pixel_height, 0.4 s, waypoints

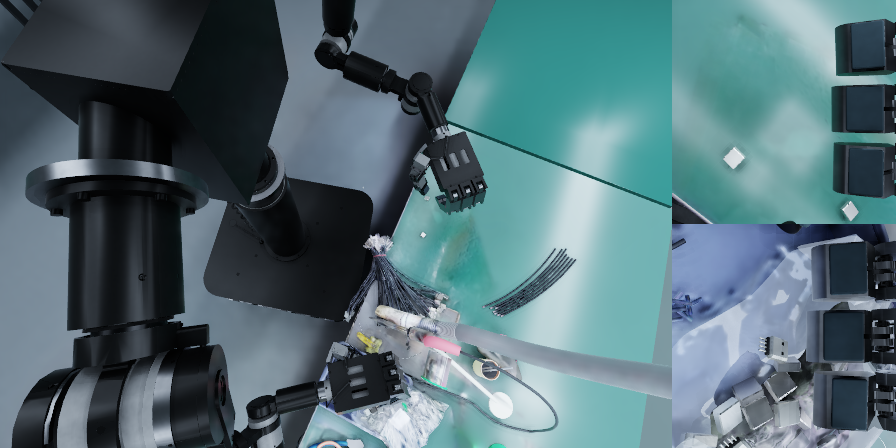R 100 908 -99, 13 96 -23, -89 22 41, 16, tips -109 -72 125, -92 -90 122, -68 -108 122, -46 -127 115. L 275 816 357, 2 99 12, 83 5 -55, 31, tips -112 68 129, -100 102 127, -78 123 128, -54 140 120. Base. Camera 920, 0 95 32, 100 0 0

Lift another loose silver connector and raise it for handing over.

R374370013501500500499t499500500i501501500m501501500r501501500 L433196103499500500499t500501500i500500500m500499500r500500500 B500500500
